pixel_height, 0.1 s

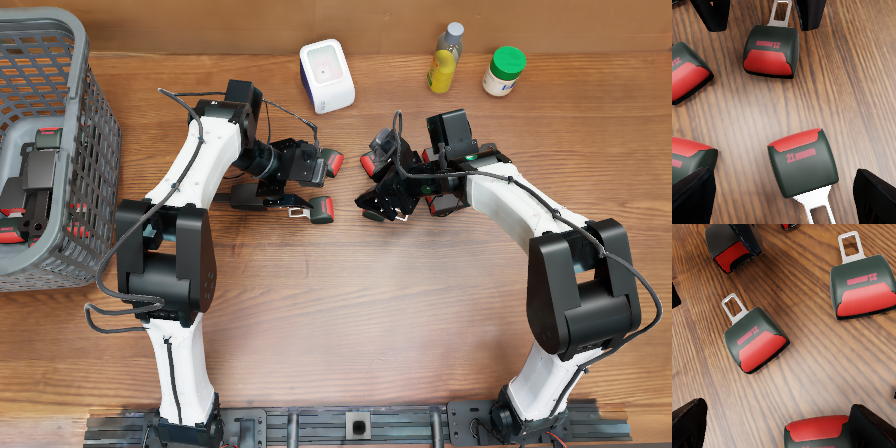R 74 801 367, -73 67 15, 47 33 82, 68. L -35 795 368, 68 73 -6, -20 10 -97, 67. Camera 888, 1 94 35, 100 -1 0

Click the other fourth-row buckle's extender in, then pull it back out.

R386188102486523501501 L328182096504502507501
